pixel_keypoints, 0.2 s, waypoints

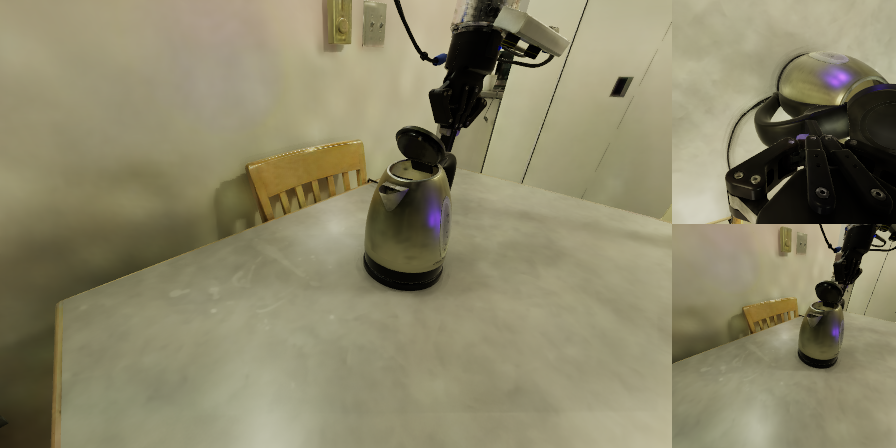R 198 -144 480, -14 91 39, -85 9 -52, 0. Camera 363, -1 -86 -52

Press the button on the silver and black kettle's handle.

R631268501613381499606380499
